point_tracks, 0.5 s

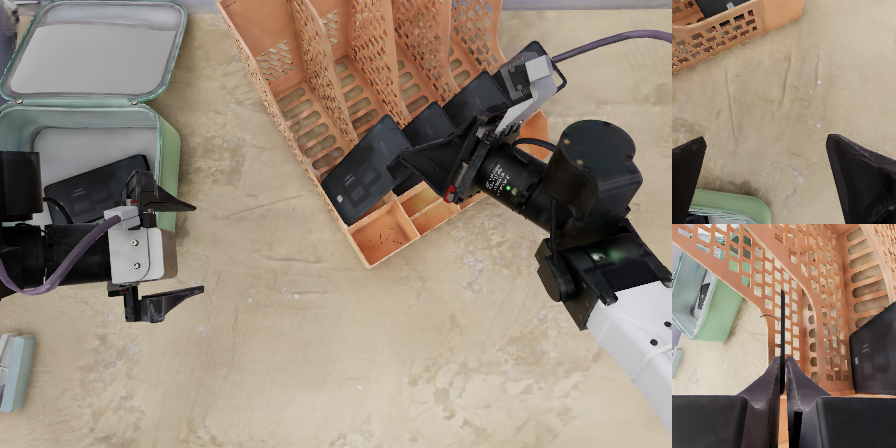R 92 -87 545, -70 -57 43, 66 -29 69, 3. L -165 29 527, 82 -4 57, 13 98 -12, 88. Camera 713, -2 -13 -99
0: (499.5, 206.6, 0.493)
1: (407.9, 152.8, 0.537)
2: (418.4, 149.4, 0.553)
10: (72.7, 258.1, 0.458)
11: (196.8, 296.8, 0.521)
12: (188.2, 203.6, 0.534)

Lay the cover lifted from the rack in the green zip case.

0: (509.7, 276.9, 0.442)
1: (425.6, 188.3, 0.477)
2: (434.8, 187.1, 0.492)
10: (75.9, 258.6, 0.456)
11: (200.2, 297.5, 0.519)
12: (191.4, 203.6, 0.531)
